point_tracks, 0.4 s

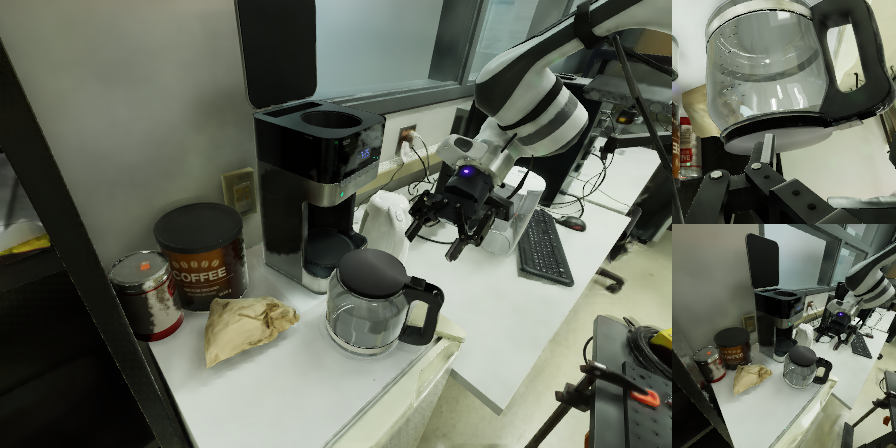R 161 44 573, -59 80 -13, 63 35 -70, 82. Camera 658, 7 -83 -55
0: (463.5, 195.0, 0.588)
1: (404.9, 237.8, 0.608)
2: (452.3, 260.9, 0.537)

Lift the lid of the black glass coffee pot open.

0: (465.7, 196.9, 0.550)
1: (400.3, 234.9, 0.602)
2: (435.6, 263.3, 0.510)
